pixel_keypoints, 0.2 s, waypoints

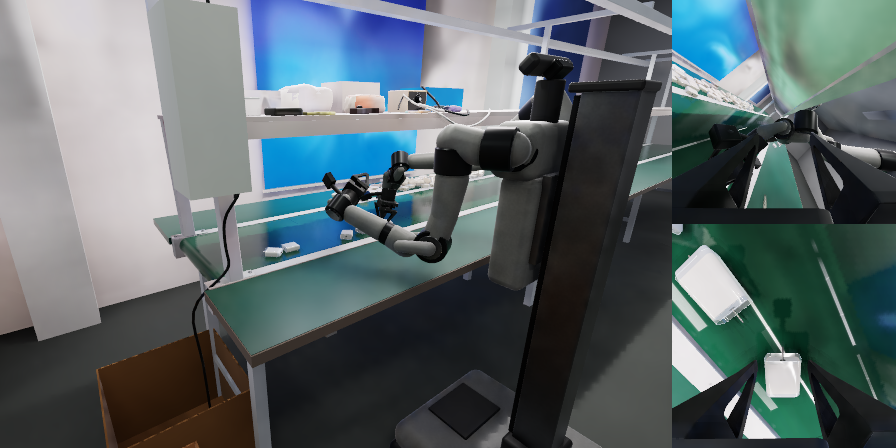R 181 -10 1388, -18 94 29, -11 -31 94, 61. L 91 -149 1232, 48 -62 62, 34 -51 -79, 62. Camera 442, 0 -95 -31

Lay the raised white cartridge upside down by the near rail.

R554449500549499495543489503 L510466500532424497520448503
